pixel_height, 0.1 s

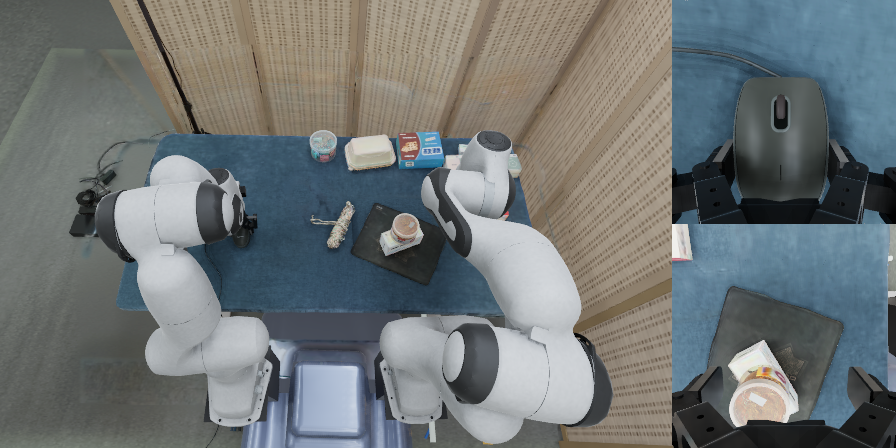R 329 950 521, 0 100 0, -13 0 -99, 85. L -310 1190 596, 0 100 0, 99 0 14, 58. Camera 1210, 1 88 47, 100 -1 0

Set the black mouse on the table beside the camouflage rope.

R451218261500500500500 L241232022500500500460
